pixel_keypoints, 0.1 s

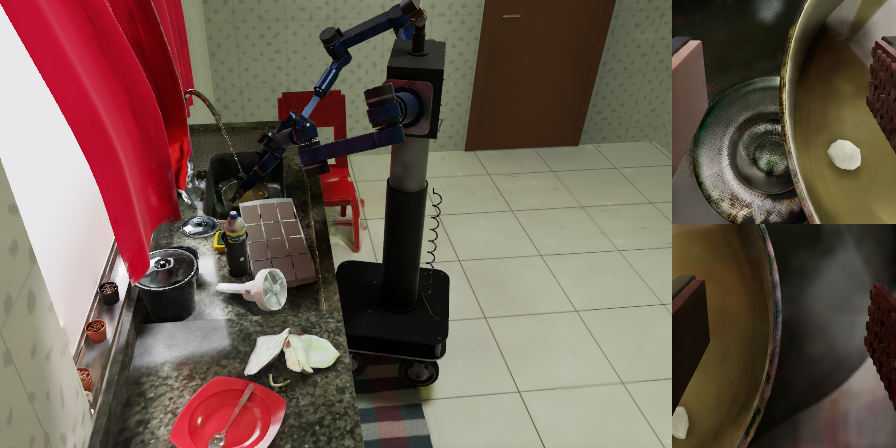R -340 -219 2538, -49 61 62, 31 -54 78, 47. L -402 -110 2380, -62 52 59, 31 -53 79, 47. Base. Camera 1360, 0 -83 -56

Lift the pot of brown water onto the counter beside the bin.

R433400503418434505423425501 L417438504405458502398469506 B500500500
